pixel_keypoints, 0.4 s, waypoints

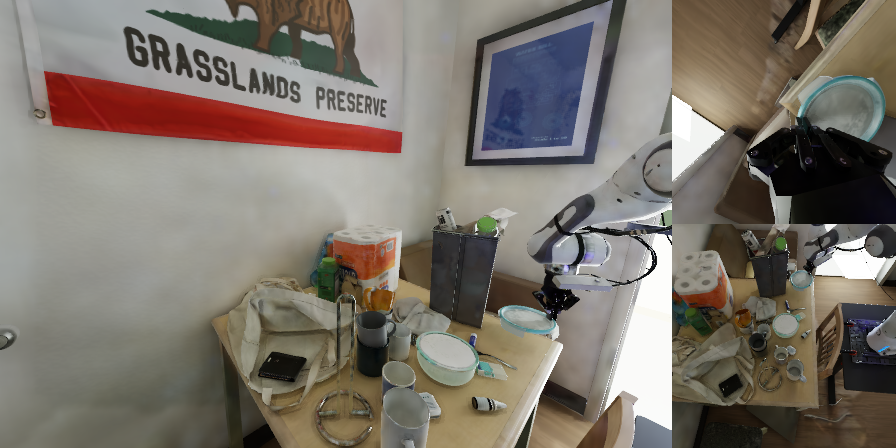R 745 318 863, 2 98 21, -98 -2 18, 8. Camera 563, 2 -98 -20

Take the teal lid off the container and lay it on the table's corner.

R715599525711646525706646522
